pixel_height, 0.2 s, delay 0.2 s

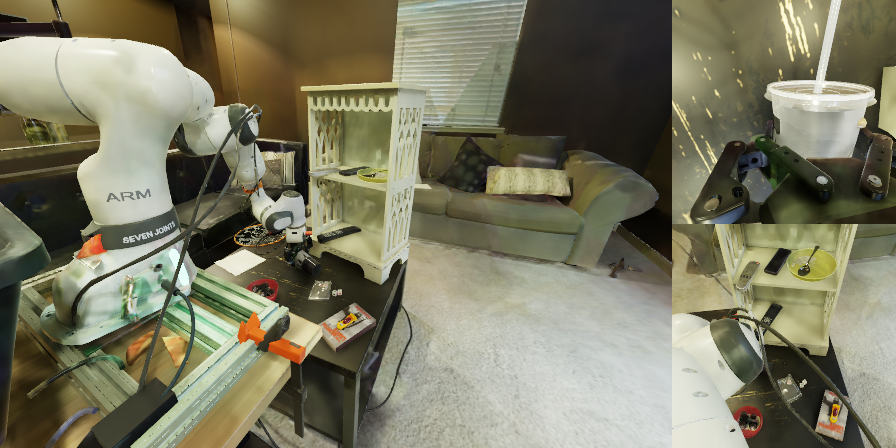R -163 644 1043, 2 98 18, 67 -15 73, 79. Camera 674, 0 41 91, 100 0 0

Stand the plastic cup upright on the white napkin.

R300261025501501499499
